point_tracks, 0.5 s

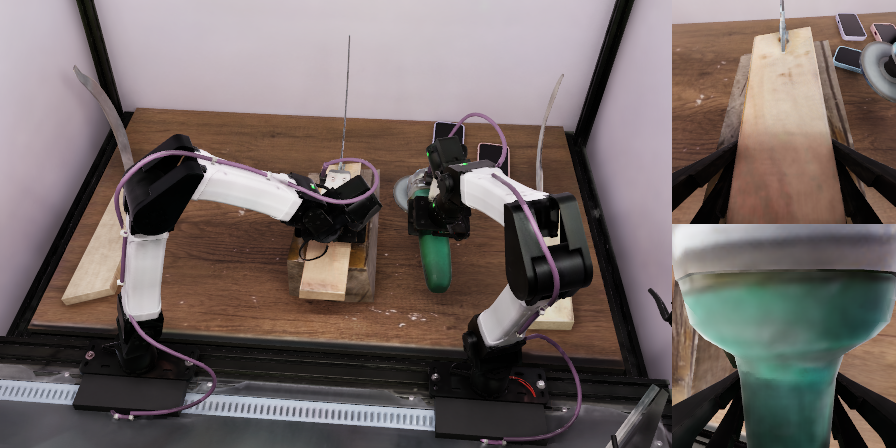R 179 12 1322, -15 34 93, 99 8 14, 63. L -5 -6 1332, 8 -5 100, 99 9 -7, 81. Camera 1045, 0 -71 -70
0: (448.1, 207.6, 1.211)
1: (408.1, 228.6, 1.317)
2: (449.8, 231.9, 1.328)
10: (327.8, 223.8, 1.212)
11: (359.1, 223.0, 1.328)
12: (307.6, 218.5, 1.336)

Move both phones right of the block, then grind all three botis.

0: (444.1, 218.9, 1.233)
1: (423.9, 242.4, 1.344)
2: (445.2, 242.2, 1.345)
10: (327.8, 223.8, 1.212)
11: (348.8, 222.1, 1.330)
12: (317.9, 219.4, 1.334)
